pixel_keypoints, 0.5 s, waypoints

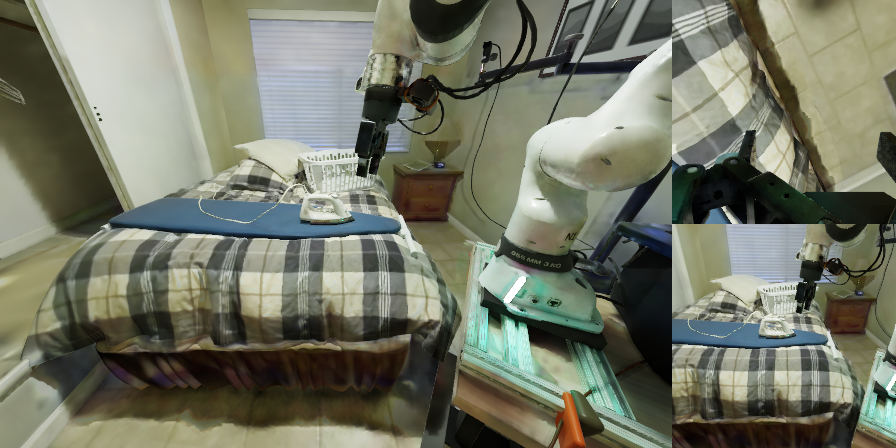R 70 -110 488, -16 92 35, -41 26 -87, 88. Camera 571, 0 -89 -46

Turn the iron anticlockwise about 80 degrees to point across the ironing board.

R508362886508416842502425898
